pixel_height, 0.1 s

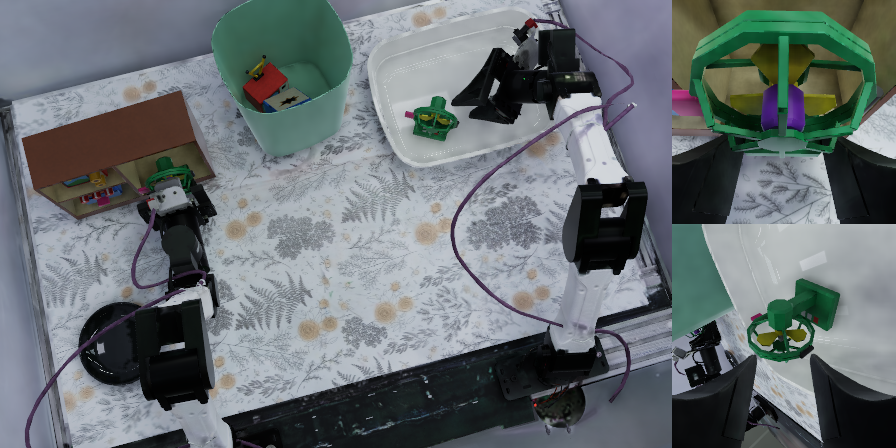R 243 1265 526, -66 68 31, 67 72 -16, 51. L -303 1329 382, -30 19 93, 95 -3 31, 66. Camera 1387, 0 97 23, 100 0 0

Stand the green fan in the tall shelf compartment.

R468104122500500500501 L175186055499500501458
